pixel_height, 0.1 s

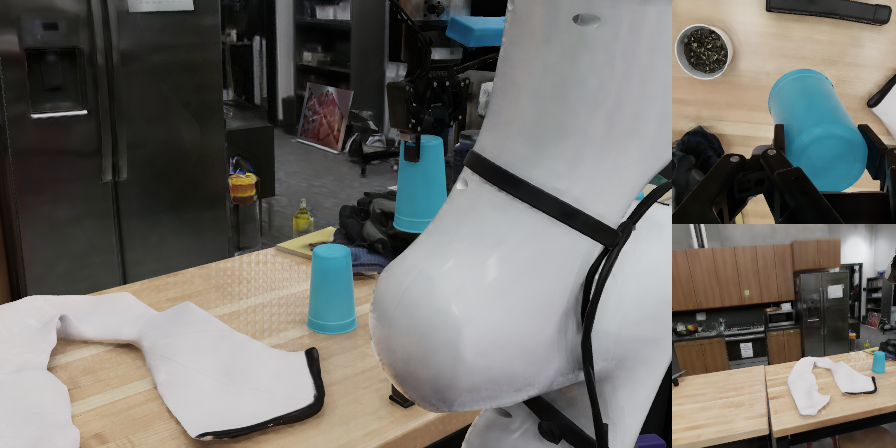R 117 220 971, -2 100 -3, -70 -3 -71, 55. Camera 488, 0 31 95, 100 0 0

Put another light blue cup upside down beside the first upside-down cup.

R385199208502503498460
